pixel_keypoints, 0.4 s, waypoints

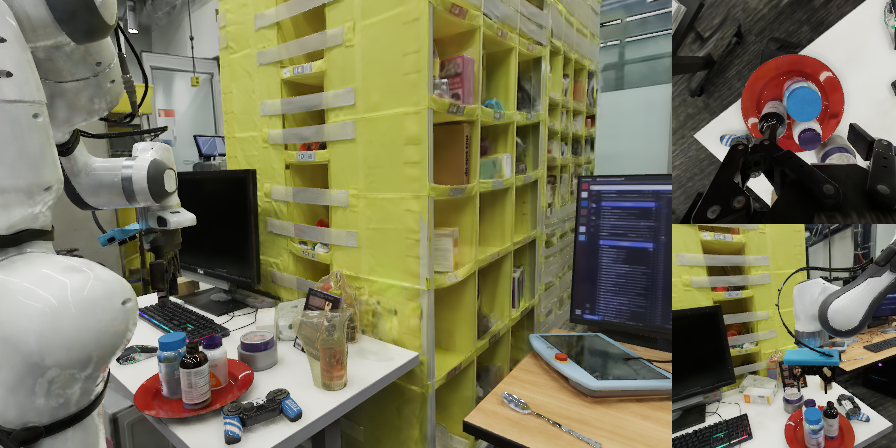R -371 169 906, 4 99 13, -16 -12 98, 80. Camera 496, -4 -99 -13

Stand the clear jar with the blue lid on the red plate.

R328533500328622504338603497
